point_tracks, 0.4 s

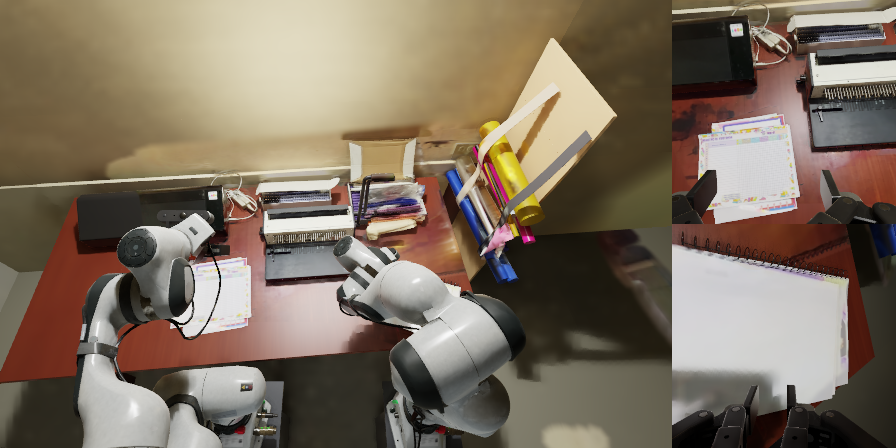R 208 243 1174, 55 52 66, 80 -8 -60, 28. L -356 74 946, -2 9 100, 100 0 2, 90. Camera 1234, 1 -55 -83
0: (380.5, 280.6, 1.095)
1: (390.4, 294.7, 1.188)
2: (403.0, 295.2, 1.160)
10: (189.7, 250.4, 0.827)
11: (227.2, 250.8, 0.947)
12: (187.3, 250.8, 0.945)

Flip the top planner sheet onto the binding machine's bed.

0: (370.3, 281.6, 1.147)
1: (382.0, 298.5, 1.230)
2: (393.2, 299.0, 1.199)
